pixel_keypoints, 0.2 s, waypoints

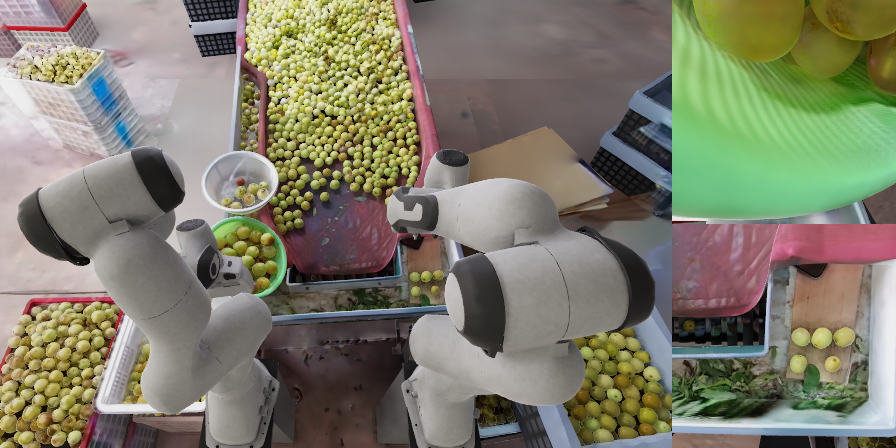R 241 28 1059, -1 60 80, 100 -5 5, 37. L -325 223 1141, 10 78 61, 99 -12 -1, 76. Camera 1242, 2 -54 -84

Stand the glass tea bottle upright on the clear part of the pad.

R599473500579517500602515500 L376572502403614502373619502
